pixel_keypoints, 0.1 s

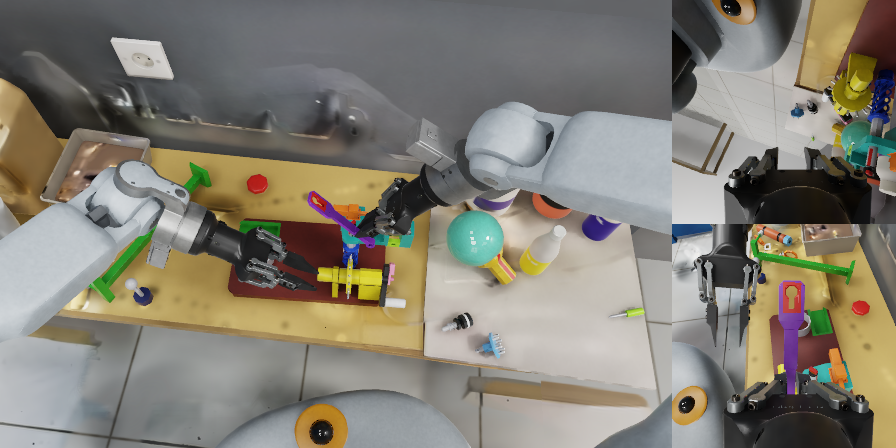R 39 12 858, -58 38 72, 19 -80 57, 12. L -39 86 832, 87 40 29, 8 -69 72, 32. Camera 991, 0 -46 -89

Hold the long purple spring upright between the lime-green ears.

R576508509520556502521541495 L406538500478561502473602498
